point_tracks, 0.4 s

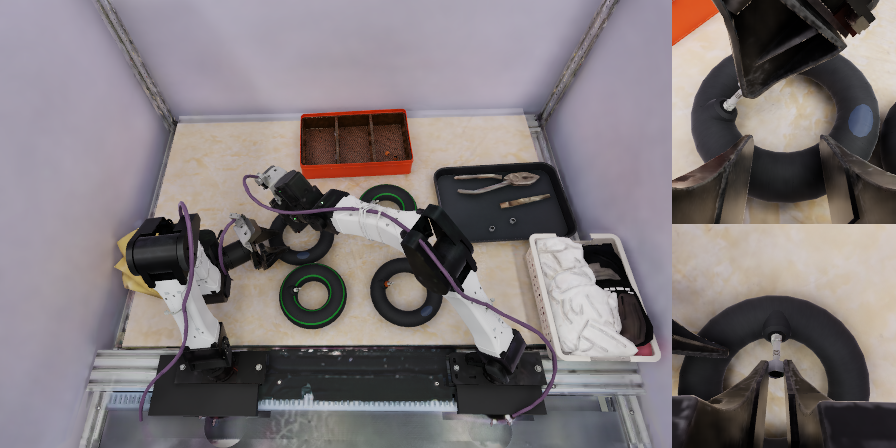R -117 -14 1049, -50 -7 87, 65 -69 32, 12. L -143 41 1041, 84 -43 33, 54 73 -43, 50. Camera 979, -4 -48 -88
0: (311.1, 221.4, 0.945)
1: (286.2, 222.8, 1.044)
2: (294.7, 214.4, 1.054)
10: (236.5, 261.7, 1.001)
11: (286.5, 250.5, 1.026)
12: (273.4, 230.1, 1.056)

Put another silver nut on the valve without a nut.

0: (308.8, 221.5, 0.957)
1: (286.1, 221.5, 1.058)
2: (291.4, 216.3, 1.064)
10: (237.5, 267.3, 1.009)
11: (287.1, 256.7, 1.038)
12: (274.3, 238.3, 1.074)
